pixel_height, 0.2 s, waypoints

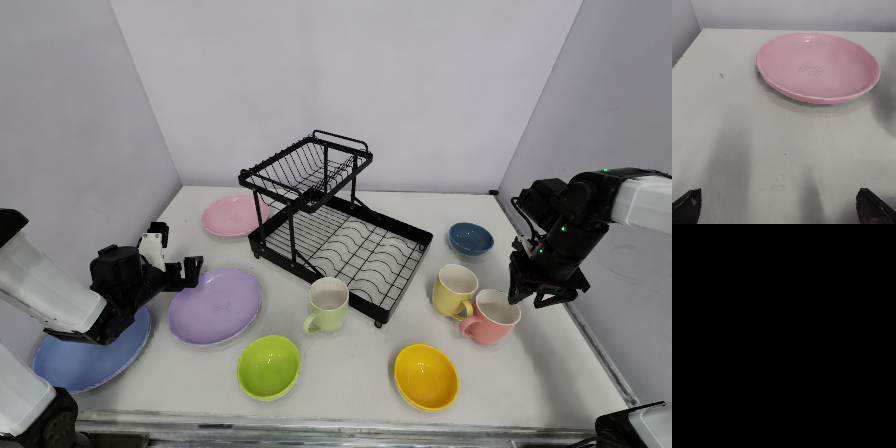R 361 459 319, 0 100 -1, -99 0 17, 45. L -366 525 469, 5 39 92, 100 -1 -5, 95. Camera 591, 1 66 76, 100 -1 0

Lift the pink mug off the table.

R522306113499500500499
